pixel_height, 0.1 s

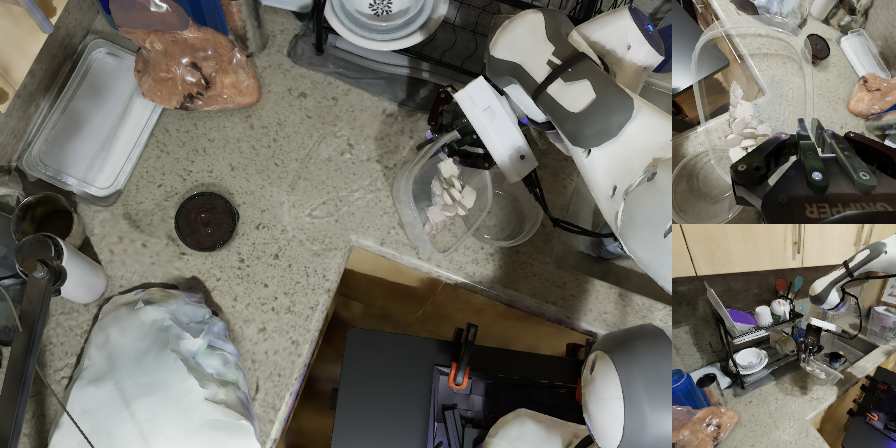R 138 985 380, -62 78 -12, -56 -33 76, 14. Camera 1211, 0 97 26, 100 0 0

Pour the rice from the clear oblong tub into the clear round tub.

R454142236505514523486
